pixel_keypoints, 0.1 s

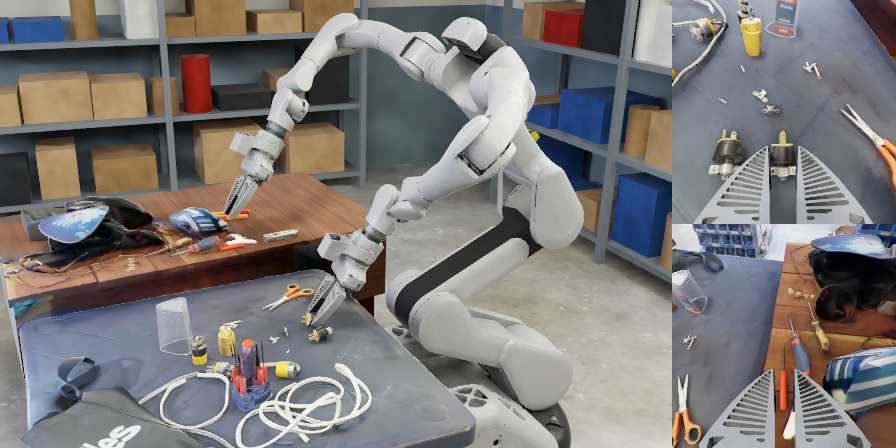R -286 -35 2081, -47 88 -2, -55 -28 78, 24. L -50 221 1827, -55 80 23, -31 -45 84, 34. Camera 864, 0 -94 -34

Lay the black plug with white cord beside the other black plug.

R417424500401485498392477502 L507581500475628504484651497
